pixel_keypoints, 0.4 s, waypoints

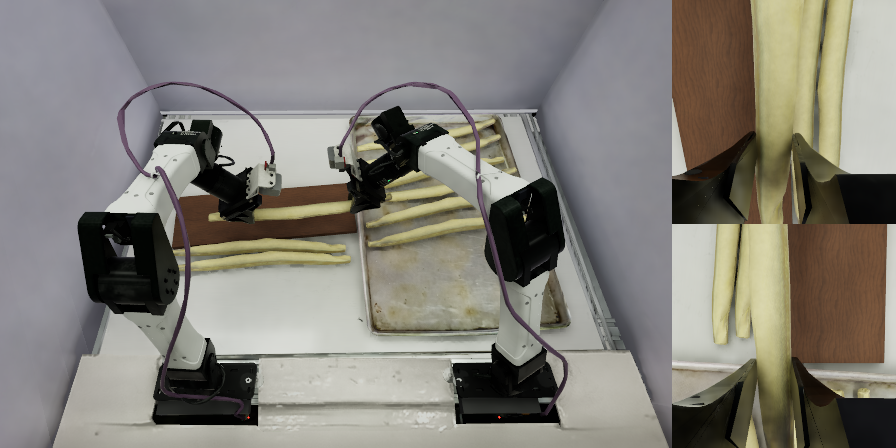R 35 -47 869, -74 42 53, -11 -85 52, 27. L -188 -26 861, 58 36 74, 8 87 -49, 29. Camera 859, 1 -50 -87

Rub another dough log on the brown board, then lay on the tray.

R593434496554488508550467504 L411462497454504493454481490
